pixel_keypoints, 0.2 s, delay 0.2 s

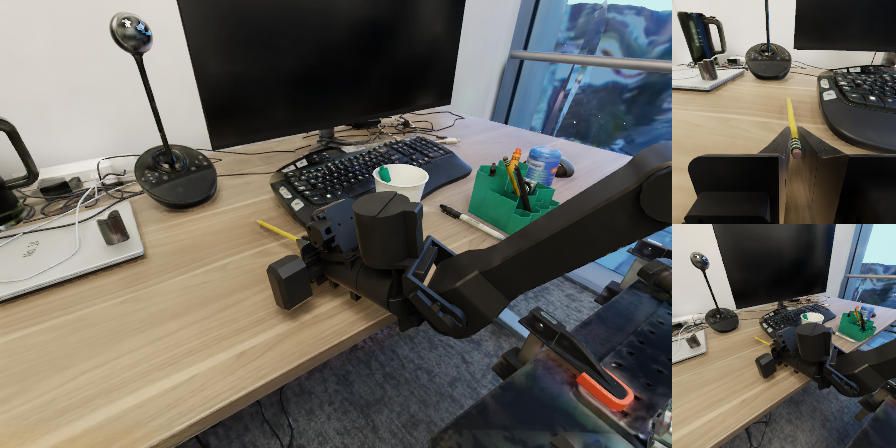R -48 29 494, -64 -23 73, 75 -38 54, 5. Camera 329, -2 -84 -54

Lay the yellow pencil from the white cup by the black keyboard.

R522573507463537507473529502
